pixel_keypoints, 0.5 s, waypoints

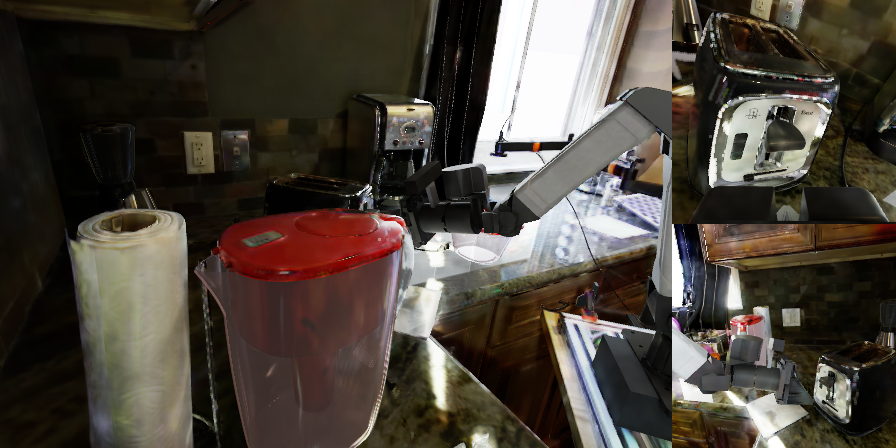R 131 25 795, -69 -2 73, 64 -48 60, 0. Camera 401, 4 -93 -37

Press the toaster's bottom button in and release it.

R598525483542527464546520468
